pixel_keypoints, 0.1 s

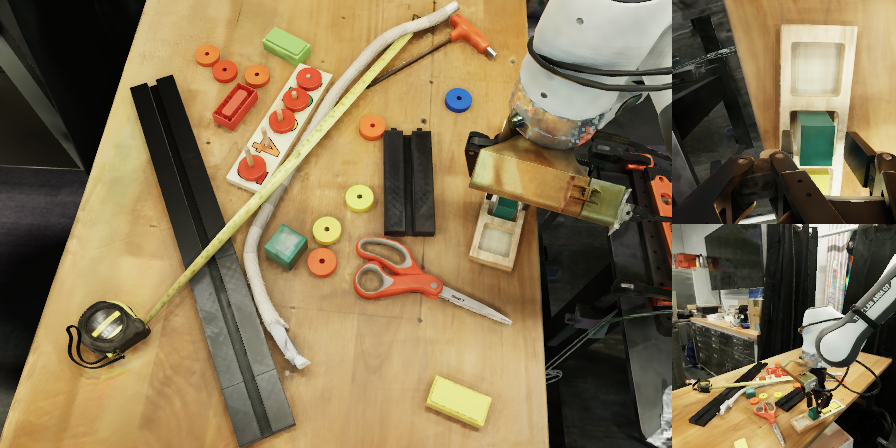R 213 -35 731, 1 45 89, -95 -28 16, 37. Camera 685, -1 -44 -90

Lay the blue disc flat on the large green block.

R705350471701449475650430475
